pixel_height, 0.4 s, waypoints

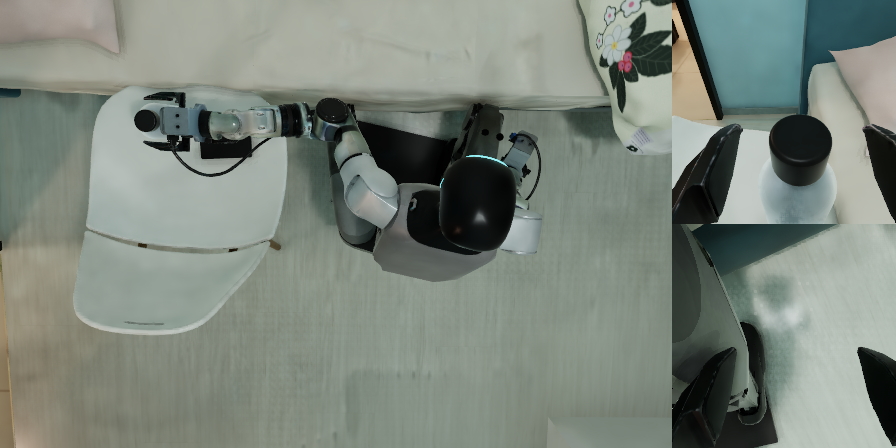R 435 1628 -49, 20 90 39, 90 -2 -43, 78. L -370 1203 30, -99 14 5, 5 0 100, 77. Camera 1898, -1 99 -14, 100 1 0

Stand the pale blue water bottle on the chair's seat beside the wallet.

R506155270 L153120713500501499501
